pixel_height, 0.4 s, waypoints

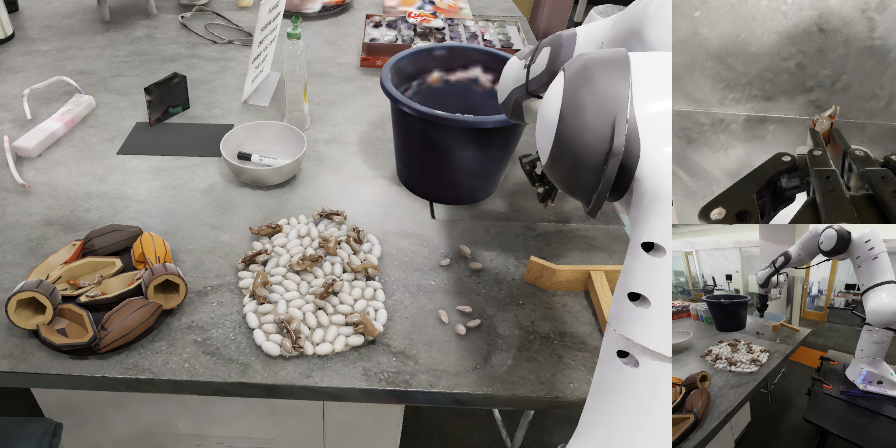R 374 631 823, 0 99 15, -100 0 -3, 12. Camera 717, 1 65 76, 100 -1 0

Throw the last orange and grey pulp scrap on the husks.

R475203110498498502488
